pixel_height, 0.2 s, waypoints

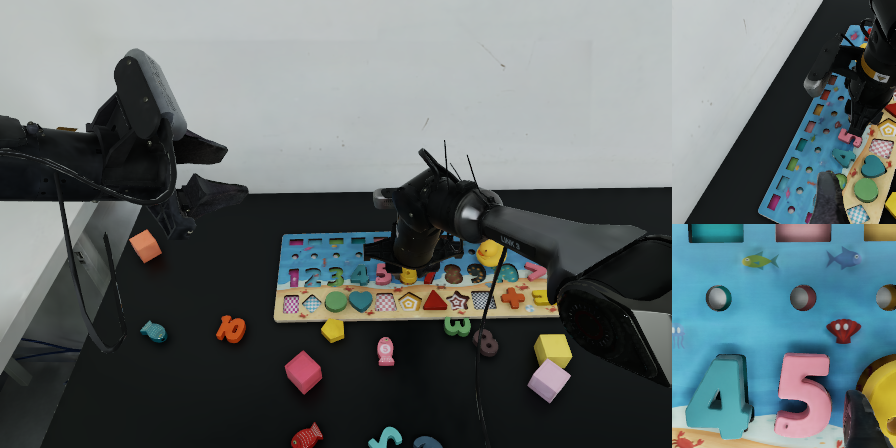R 85 613 465, 0 97 24, 100 0 0, 27. L -128 316 366, 67 55 50, 44 25 -86, 49. Camera 642, -4 73 68, 100 5 0

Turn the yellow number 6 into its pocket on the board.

R409271026499499499473 L224174327500500500501
